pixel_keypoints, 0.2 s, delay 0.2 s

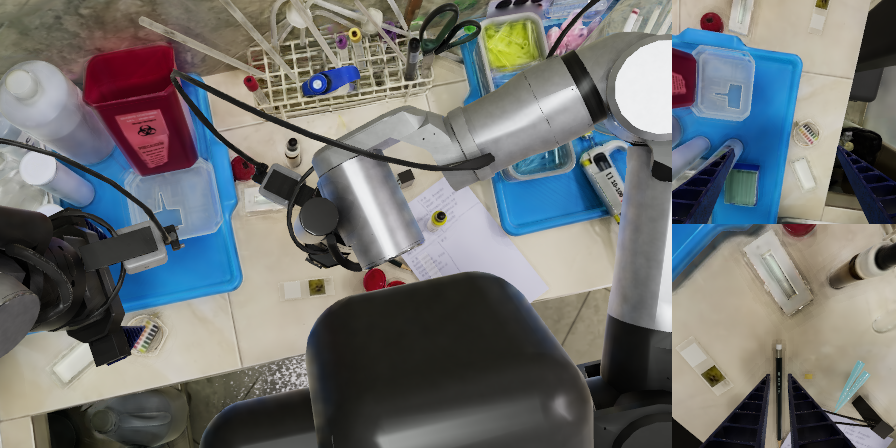R -2 4 922, -17 8 98, 46 -88 15, 20. L -244 71 791, 22 8 97, 38 91 -16, 102. Camera 950, 0 -17 -98

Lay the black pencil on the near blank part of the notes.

R516498525492530522506489522 L227593500309669499272517500
